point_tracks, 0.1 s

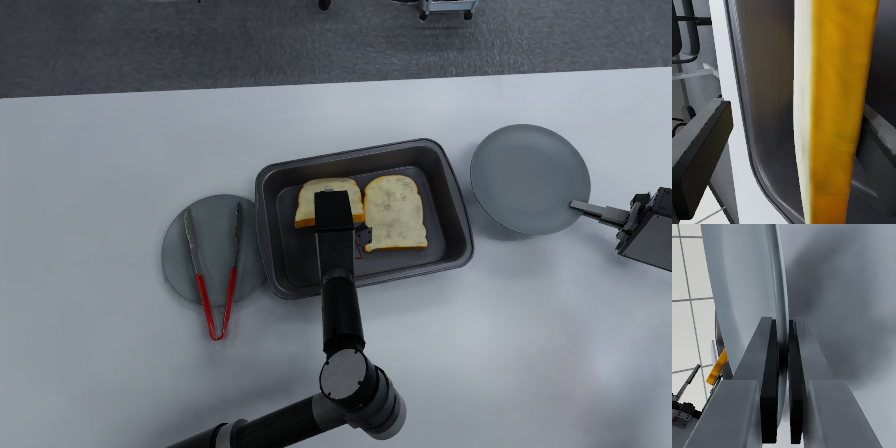R 411 -27 593, -78 -34 52, 34 47 82, 3. L -9 -24 563, -7 -57 82, 4 82 57, 45. Camera 627, 0 -30 -95
0: (669.9, 233.2, 0.531)
1: (580.8, 204.3, 0.584)
2: (577.7, 211.1, 0.603)
10: (335.4, 256.9, 0.464)
11: (331.6, 225.4, 0.581)
12: (329.6, 191.1, 0.544)

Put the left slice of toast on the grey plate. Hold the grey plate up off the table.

0: (669.8, 233.2, 0.531)
1: (580.5, 204.8, 0.585)
2: (577.9, 210.7, 0.602)
10: (335.2, 258.4, 0.469)
11: (332.2, 230.2, 0.588)
12: (329.9, 195.0, 0.553)
